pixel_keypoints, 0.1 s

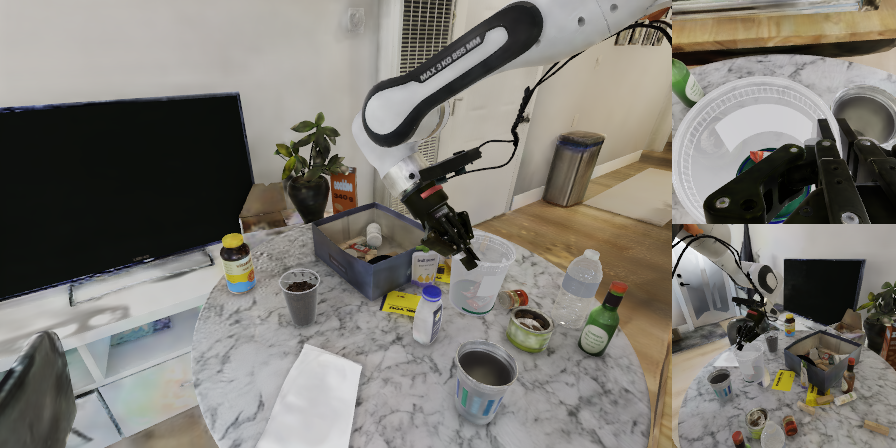R 244 67 585, 55 82 -18, -73 36 -58, 9. Camera 583, -2 -89 -46

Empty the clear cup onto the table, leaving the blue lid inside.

R590440423629524446623532456
